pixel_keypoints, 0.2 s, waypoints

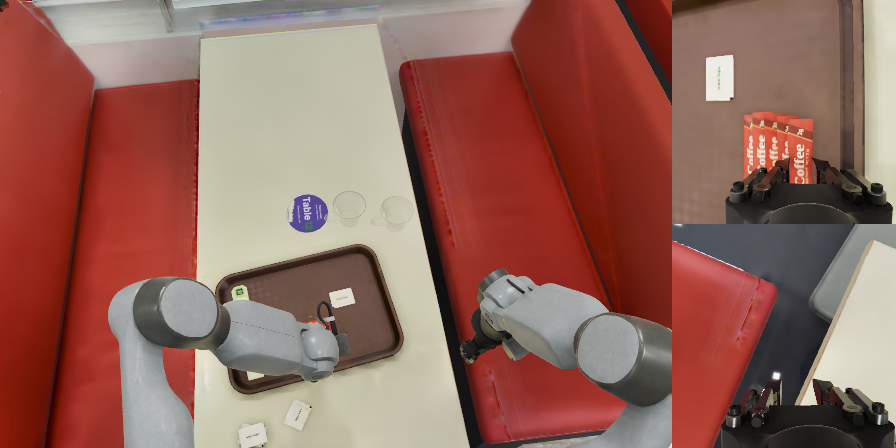R 303 290 1228, 1 50 87, -86 45 -25, 35. L -49 297 1314, 0 18 98, 25 95 -18, 24. Camera 1308, -1 -50 -87

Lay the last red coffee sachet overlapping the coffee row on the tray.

R648670500647686501626707499 L477691500482705499476669501
